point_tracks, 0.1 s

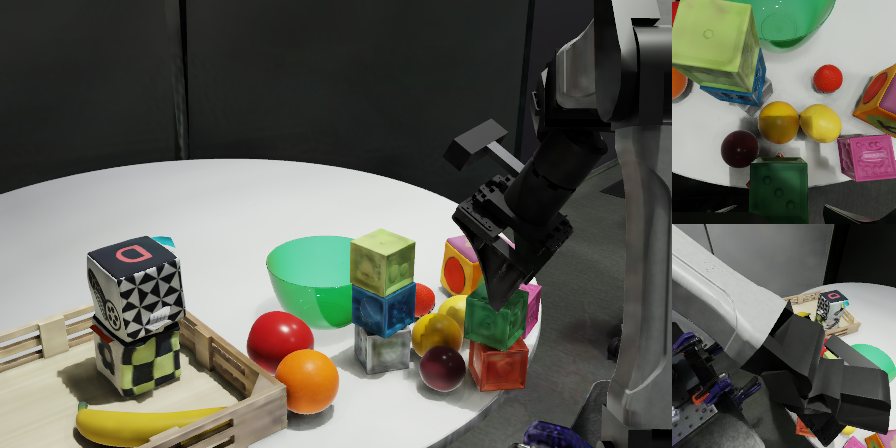R 200 72 945, -40 68 61, 57 -33 75, 74. Camera 570, 0 -91 -41
0: (576.0, 214.4, 0.872)
1: (496.1, 305.0, 0.910)
2: (530.9, 272.4, 0.980)

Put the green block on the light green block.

0: (557.5, 237.8, 0.893)
1: (480.7, 326.3, 0.930)
2: (515.7, 293.7, 1.001)
